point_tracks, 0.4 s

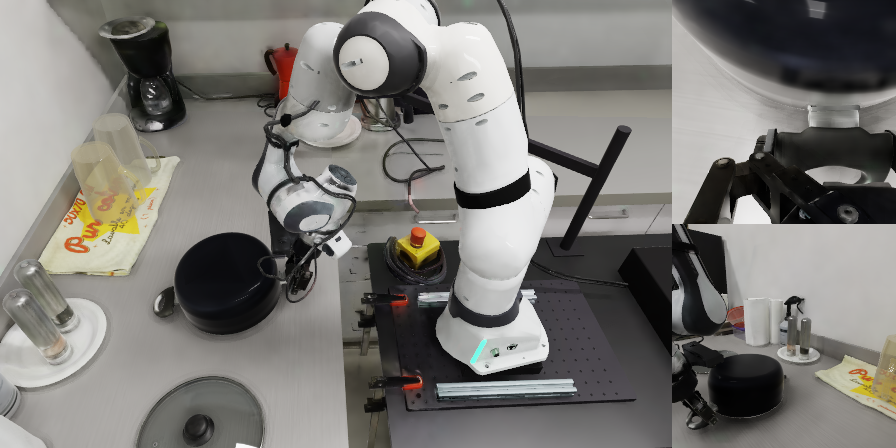R -113 139 1147, -38 71 59, -18 -68 71, 83. Camera 929, 0 -72 -70
0: (307.1, 247.1, 1.077)
1: (292.7, 296.4, 1.111)
2: (288.2, 264.7, 1.184)

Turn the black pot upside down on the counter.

0: (307.8, 251.3, 1.080)
1: (292.4, 294.1, 1.127)
2: (289.1, 274.7, 1.171)
